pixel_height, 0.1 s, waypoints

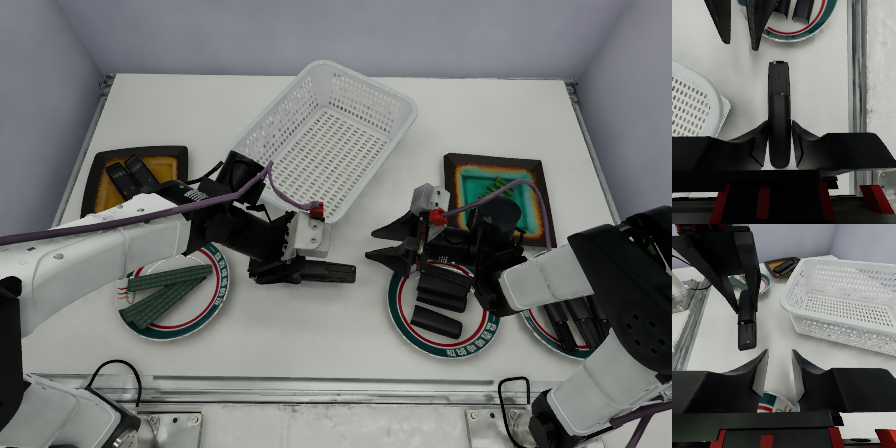R 73 619 292, -96 13 25, 26 3 97, 36. L -57 622 251, 71 70 -5, -8 0 -100, 35. Camera 707, 1 88 47, 100 -1 0

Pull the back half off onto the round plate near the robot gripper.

R348249123514487508501 L299267085499500499465
